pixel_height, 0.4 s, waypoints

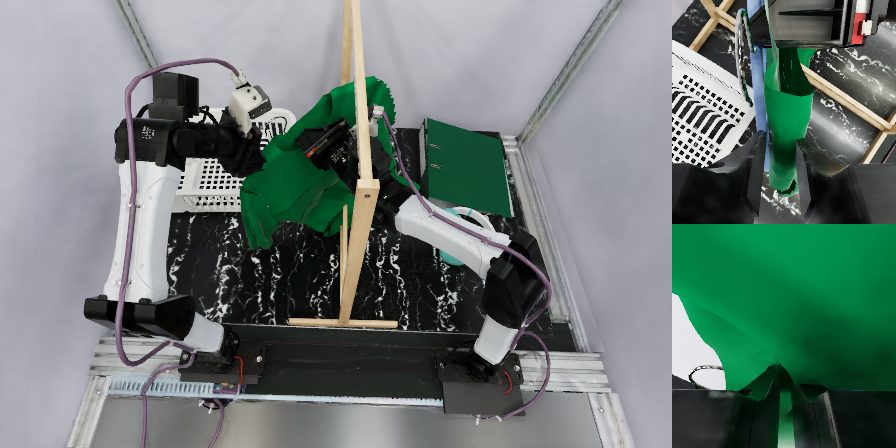R -69 551 530, -57 -6 82, 30 91 28, 7. L -139 548 460, 68 56 47, 58 0 -82, 25. Camera 918, 1 87 50, 100 -2 0

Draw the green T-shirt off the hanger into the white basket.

R297130377502500502493 L263162361496500500476
